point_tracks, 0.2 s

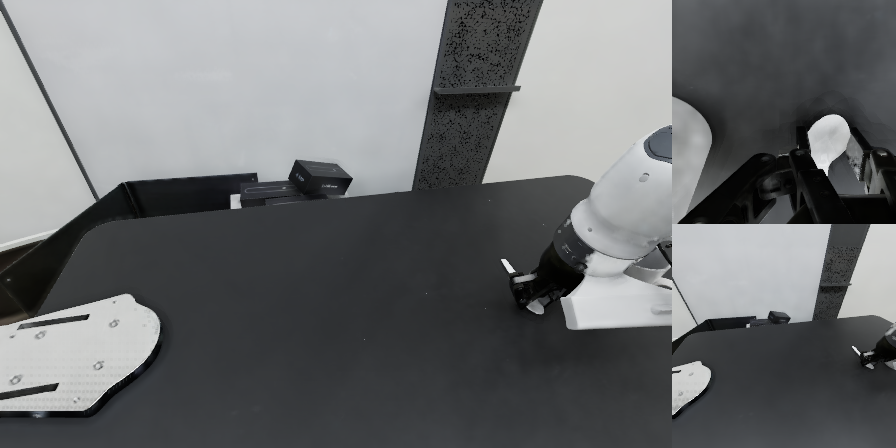R 340 133 571, 4 60 80, -100 6 1, 32. Camera 463, 2 -79 -61
0: (568.6, 266.9, 0.474)
1: (547.6, 300.2, 0.570)
2: (517.3, 301.9, 0.571)

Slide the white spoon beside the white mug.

0: (570.7, 267.6, 0.474)
1: (541.1, 301.8, 0.569)
2: (529.1, 302.6, 0.569)
